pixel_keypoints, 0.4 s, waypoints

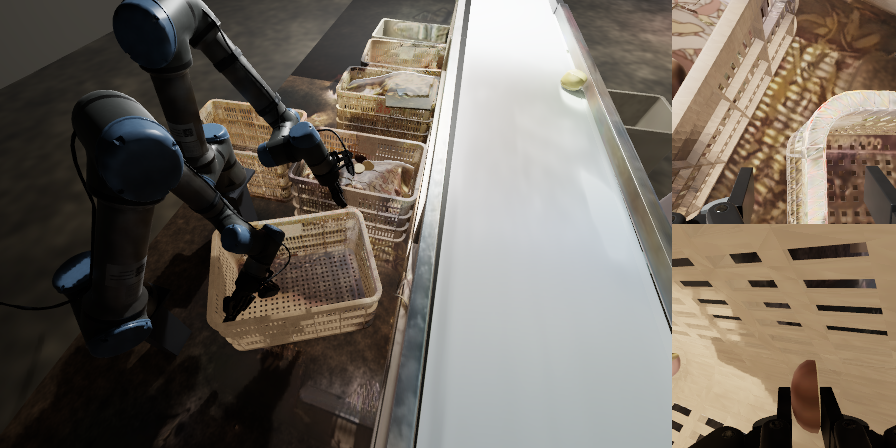R -331 299 946, -45 89 6, -32 -11 -94, 18. L 22 -90 1070, 37 51 77, 19 77 -61, 62. Camera 1122, 0 -61 -79

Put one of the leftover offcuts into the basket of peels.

R412591499397639491393642508 L493430500509473503504452497
